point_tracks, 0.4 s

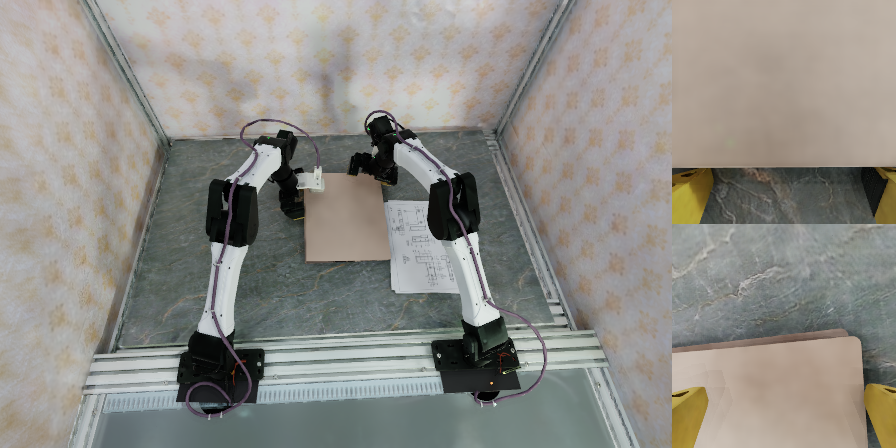R 101 -145 1129, -26 24 93, 95 22 21, 93. L -109 -69 1106, 29 51 81, 6 84 -55, 93. Camera 914, 1 -53 -85
0: (382.8, 162.0, 1.017)
1: (351.1, 173.0, 1.117)
2: (385.0, 182.0, 1.140)
10: (284.7, 177.4, 1.009)
11: (300.6, 216.7, 1.075)
12: (300.4, 187.1, 1.137)

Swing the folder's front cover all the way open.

0: (382.3, 154.1, 0.984)
1: (345.7, 164.0, 1.074)
2: (378.9, 175.5, 1.110)
